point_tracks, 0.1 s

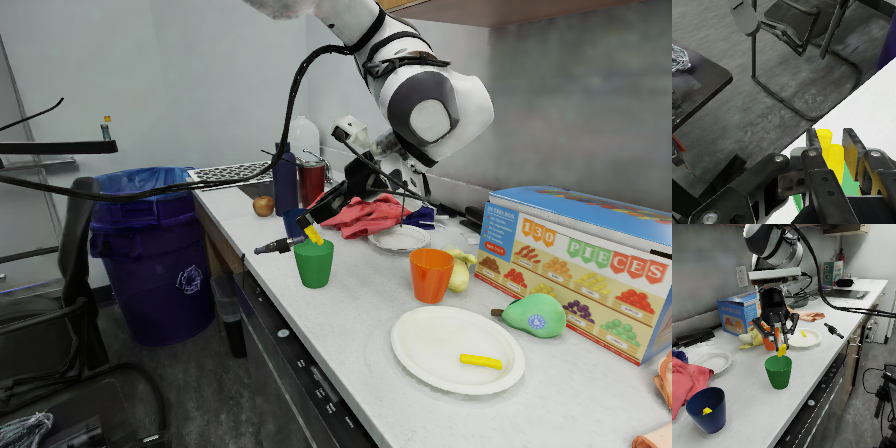R -55 -9 620, -78 50 38, 22 -36 91, 23. Camera 357, -1 -93 -37
0: (358.8, 183.3, 0.574)
1: (302.6, 223.2, 0.601)
2: (309.5, 215.2, 0.640)

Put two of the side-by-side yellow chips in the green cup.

0: (363.1, 183.4, 0.582)
1: (308.3, 219.0, 0.619)
2: (311.5, 215.3, 0.637)
